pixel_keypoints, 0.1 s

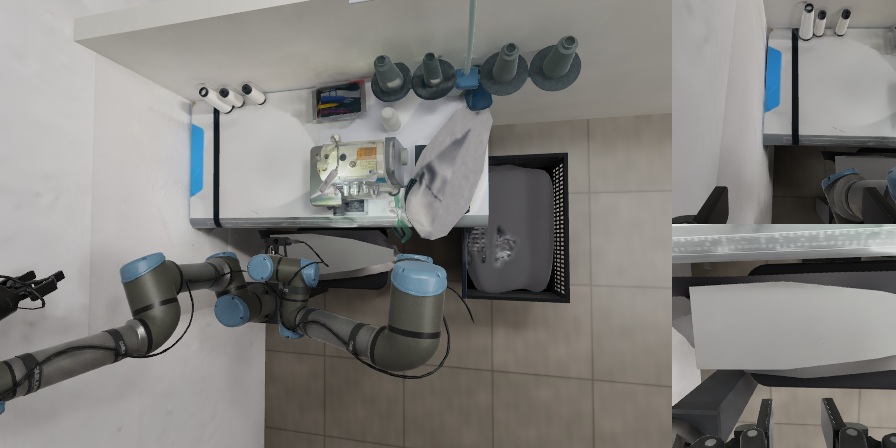R -155 139 1441, 19 4 98, 98 0 -19, 36. L -718 124 1025, 23 -37 90, 97 -3 -26, 87. Camera 1666, -29 -4 -96

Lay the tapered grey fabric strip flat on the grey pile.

R447565461455561463468561461 L169612500233574499197574501
